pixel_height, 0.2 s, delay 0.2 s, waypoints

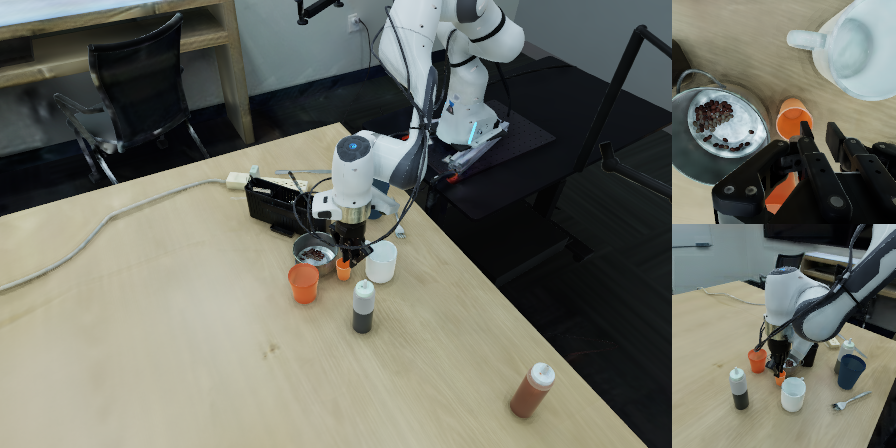R 35 883 765, 0 100 0, 67 0 -74, 21. Camera 964, 0 70 71, 100 0 0

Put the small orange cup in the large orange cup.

R350268052500500500498
